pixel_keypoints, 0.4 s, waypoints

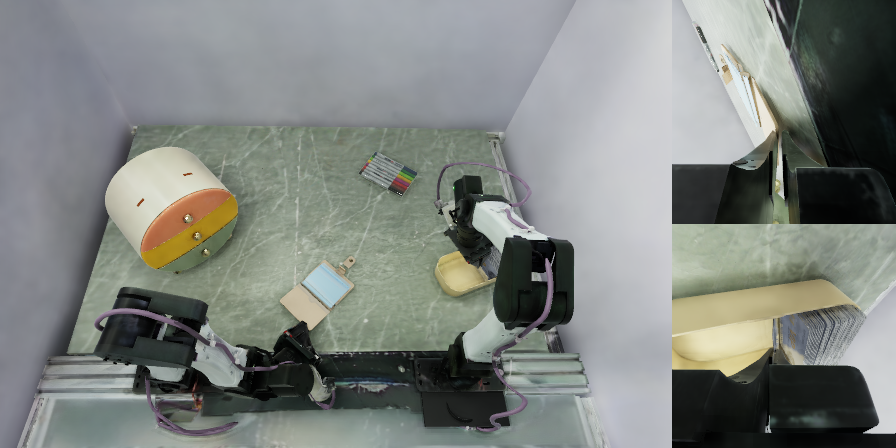R 349 93 1010, 26 40 88, 87 -49 -3, 0. L -75 243 947, 52 -26 81, -40 77 50, 4. Camera 948, 4 -52 -85

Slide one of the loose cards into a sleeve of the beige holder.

R644511439639543446643539446 L435696500467659498469652502
